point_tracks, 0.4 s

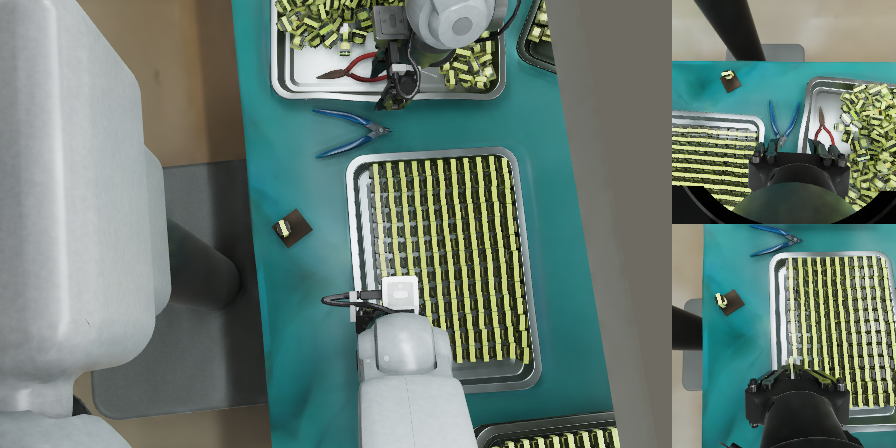R 71 127 1034, -2 -5 100, 100 -5 2, 7. L 60 -197 1037, -26 18 95, -11 -98 15, 51. Camera 1098, 0 -15 -99
0: (391.4, 325.1, 0.914)
1: (374.4, 310.1, 1.033)
2: (392.7, 309.1, 1.034)
10: (404.8, 58.9, 0.923)
11: (373.7, 68.7, 1.043)
12: (379.5, 114.2, 1.032)

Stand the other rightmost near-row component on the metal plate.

0: (339.1, 265.9, 0.901)
1: (327.0, 258.8, 1.021)
2: (342.7, 255.0, 1.021)
10: (404.8, 58.9, 0.923)
11: (373.6, 68.4, 1.043)
12: (379.5, 114.6, 1.032)
